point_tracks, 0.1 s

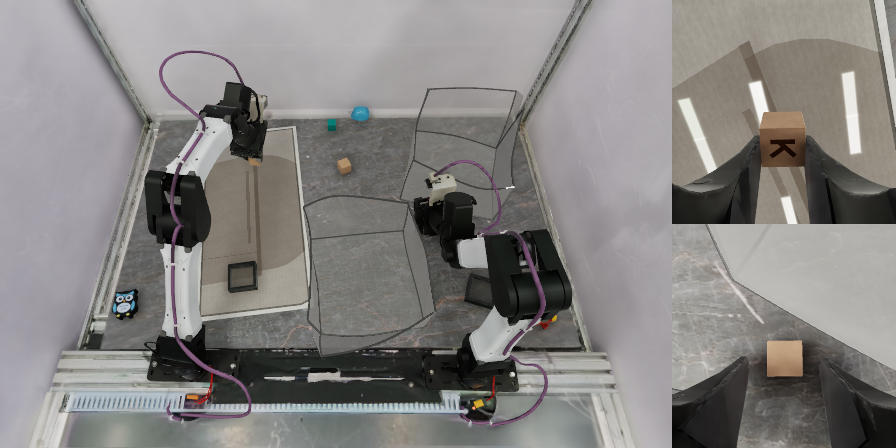R 235 -26 1090, -19 -47 86, 97 -20 11, 54. L -219 -184 1120, 12 1 99, 98 17 -12, 29. Camera 966, -1 -49 -87
0: (444.9, 236.9, 0.986)
1: (412.3, 216.9, 1.086)
2: (439.1, 211.4, 1.094)
10: (239.1, 146.8, 1.001)
11: (263.4, 156.9, 1.118)
12: (246.0, 154.2, 1.123)

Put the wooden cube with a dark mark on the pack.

0: (444.9, 236.9, 0.986)
1: (412.2, 217.0, 1.086)
2: (439.2, 211.4, 1.094)
10: (242.5, 148.2, 1.013)
11: (260.2, 156.9, 1.131)
12: (253.1, 155.9, 1.133)
